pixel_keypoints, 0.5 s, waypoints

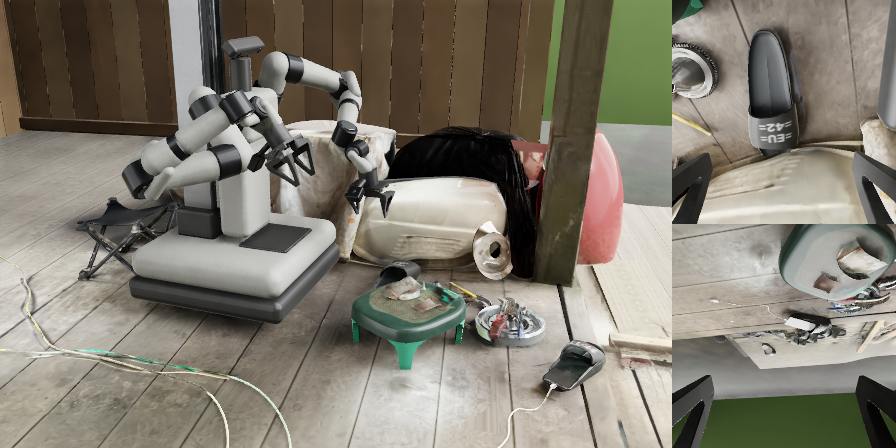R -78 -114 1572, 54 83 10, 36 -34 87, 89. L 105 -35 1954, 10 91 39, -87 -11 48, 89. Camera 912, 0 -94 -34

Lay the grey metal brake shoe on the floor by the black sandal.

L525488395530534414555547392
